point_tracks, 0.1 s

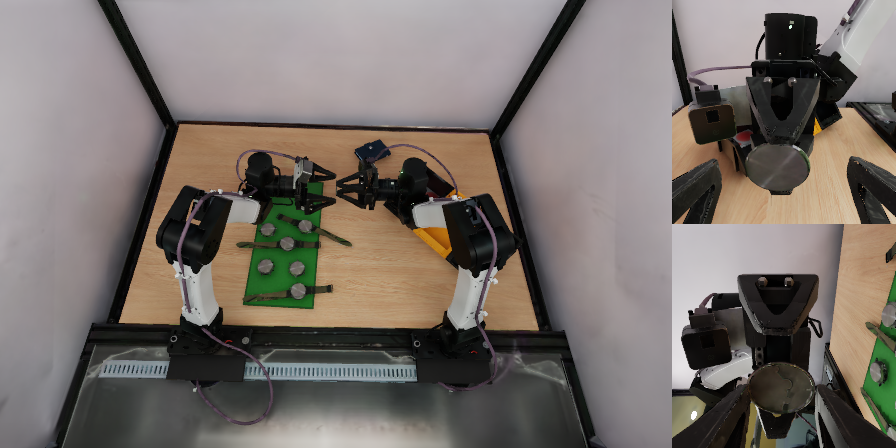R 13 -90 943, -100 -2 -2, -3 50 86, 39. L -12 -91 938, 100 3 3, -1 85 -52, 76. Camera 972, 3 -50 -87
0: (387.8, 189.9, 0.946)
1: (341.6, 181.8, 0.918)
2: (340.7, 195.2, 0.968)
10: (284.1, 186.6, 0.934)
11: (331.0, 203.8, 0.913)
12: (331.7, 173.7, 0.963)

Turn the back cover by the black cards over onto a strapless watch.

0: (387.8, 189.9, 0.946)
1: (341.6, 182.4, 0.920)
2: (340.7, 194.6, 0.966)
10: (285.6, 186.6, 0.937)
11: (332.7, 203.3, 0.916)
12: (332.9, 173.2, 0.966)
